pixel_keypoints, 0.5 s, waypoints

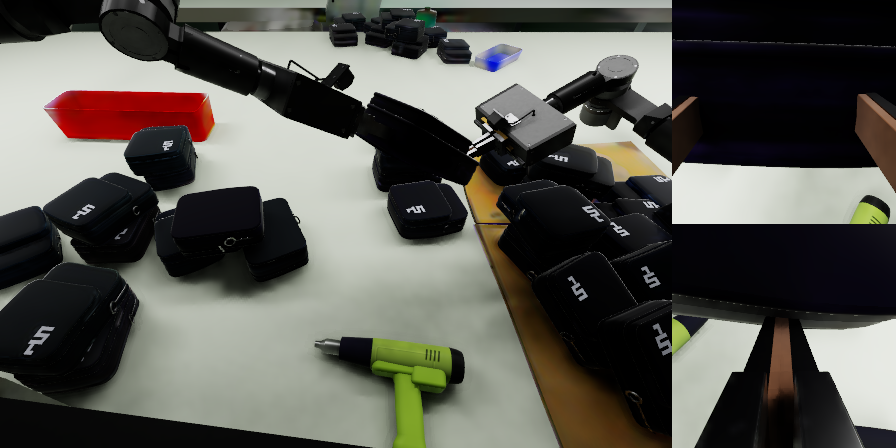R 218 -115 576, -86 49 13, -32 -72 61, 0. L 54 -140 460, 80 12 58, 46 49 -74, 61. Base. Head 6 47. Camera 612, 0 -68 -73

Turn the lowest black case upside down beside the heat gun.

R682350496622408495616398495 L467313502557330508522380495 B500500497
